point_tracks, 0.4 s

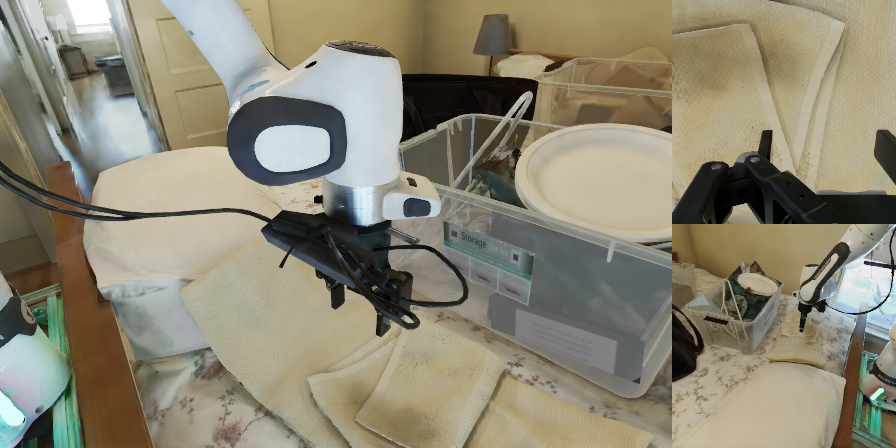R 33 127 578, 3 86 51, -74 -33 59, 75. Camera 539, -4 -86 -51
0: (360.2, 243.4, 0.517)
1: (388.3, 333.2, 0.550)
2: (334.6, 301.5, 0.606)

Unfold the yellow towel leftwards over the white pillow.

0: (375.4, 273.1, 0.553)
1: (394.2, 351.4, 0.593)
2: (356.3, 327.8, 0.635)
